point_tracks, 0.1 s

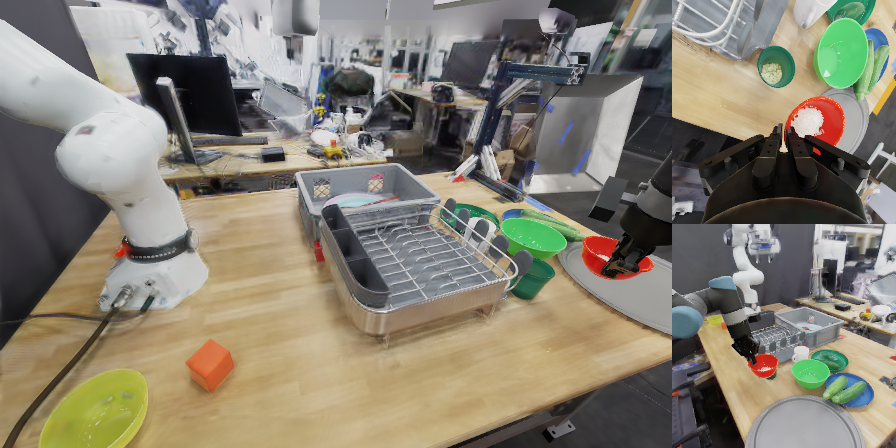R 523 83 517, 17 69 70, 68 -60 43, 6. Camera 500, 1 -83 -55
0: (653.6, 223.7, 0.433)
1: (611.4, 272.5, 0.511)
2: (614.8, 263.3, 0.522)

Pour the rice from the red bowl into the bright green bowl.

0: (653.8, 225.3, 0.433)
1: (612.2, 273.0, 0.512)
2: (614.7, 265.9, 0.521)
